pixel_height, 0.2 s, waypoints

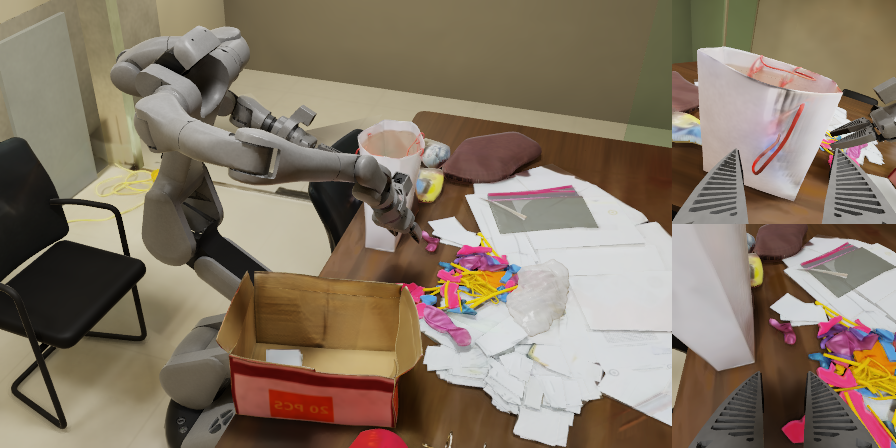R 189 1132 1603, 32 80 51, 86 -2 -50, 57. L 34 1050 1825, 88 36 -31, -20 -30 -93, 119. Camera 1265, 0 56 83, 100 0 0

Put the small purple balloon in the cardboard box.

R409236124501501500499 L348167215500500500499
